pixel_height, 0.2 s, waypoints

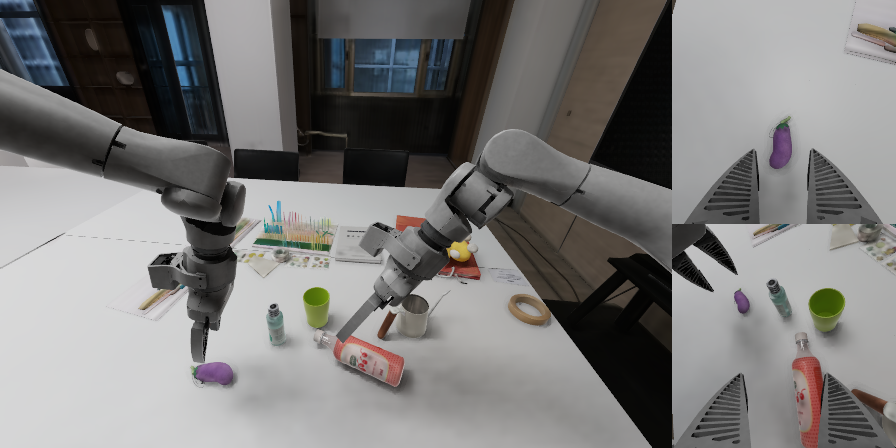R 44 457 387, -48 88 3, 52 26 82, 101. L -267 498 371, -24 97 -1, 0 1 100, 67. Base. Camera 618, 0 50 87, 100 -1 0

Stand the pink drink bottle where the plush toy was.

R356324151506495480501 L207341120500500500501 B500500500
